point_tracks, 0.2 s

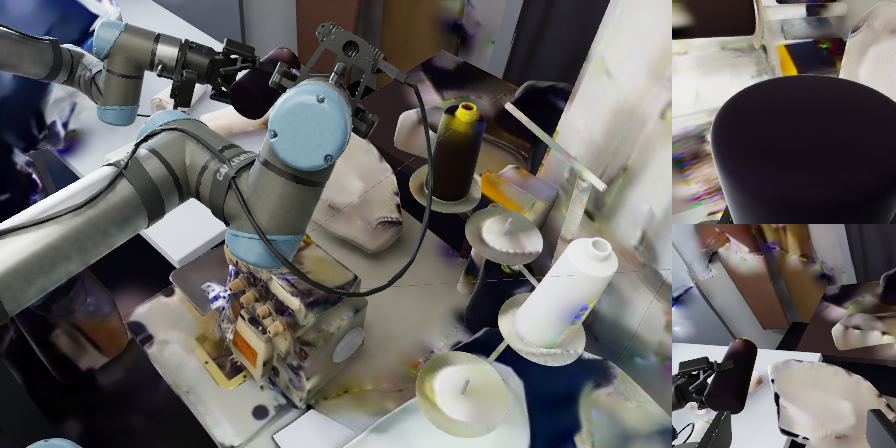R -11 -184 821, 6 -32 94, 87 48 11, 87. L -140 -279 1155, 93 23 27, -36 53 77, 75. Camera 1014, 5 -67 -74
0: (321.2, 105.5, 0.707)
1: (295.5, 75.6, 0.815)
2: (361.2, 113.2, 0.826)
10: (206.9, 66.4, 1.122)
11: (260.2, 101.3, 1.192)
12: (272.9, 67.4, 1.119)

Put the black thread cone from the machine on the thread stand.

0: (296.5, 84.2, 0.728)
1: (268.3, 57.7, 0.833)
2: (333.0, 94.6, 0.851)
10: (210.1, 70.9, 1.085)
11: (270.4, 91.5, 1.139)
12: (275.1, 79.9, 1.087)
